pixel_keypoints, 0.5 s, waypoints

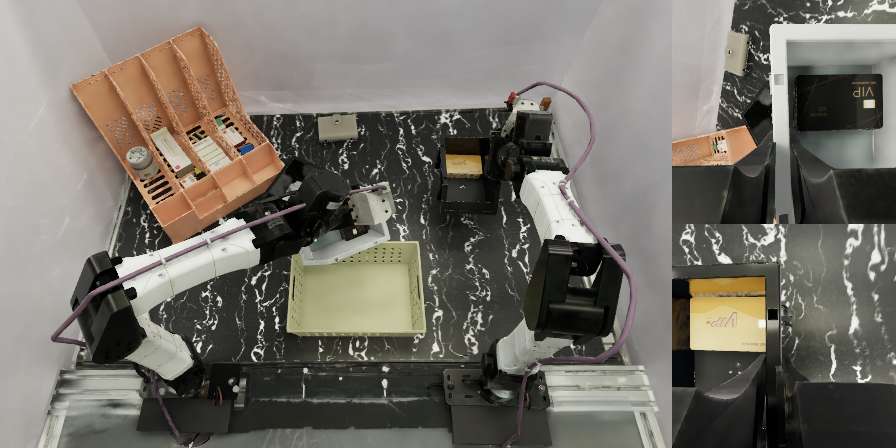R 337 -129 1008, 0 -32 95, 100 9 3, 8. L 3 -48 906, 47 -32 82, 30 93 20, 8. Camera 984, -4 -51 -86

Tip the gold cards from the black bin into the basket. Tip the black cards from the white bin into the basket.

R674431500650411500659413500 L458518503505482473505469465
